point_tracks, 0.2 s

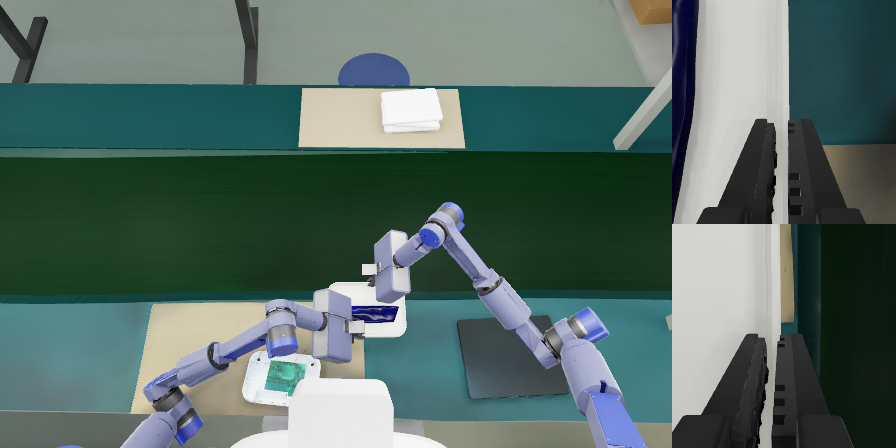R 91 145 1230, -36 43 83, 1 -89 46, 3. L 57 265 1172, 61 34 72, -1 90 -43, 4. Camera 1351, -1 -46 -89
0: (394.3, 264.8, 1.131)
1: (372.3, 286.4, 1.225)
2: (372.0, 277.6, 1.236)
10: (328.6, 325.1, 1.086)
11: (359.8, 340.0, 1.167)
12: (359.7, 330.1, 1.177)

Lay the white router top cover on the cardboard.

0: (394.4, 264.9, 1.131)
1: (372.3, 285.9, 1.225)
2: (372.1, 278.4, 1.235)
10: (328.9, 325.3, 1.086)
11: (360.0, 339.4, 1.168)
12: (359.9, 331.0, 1.176)
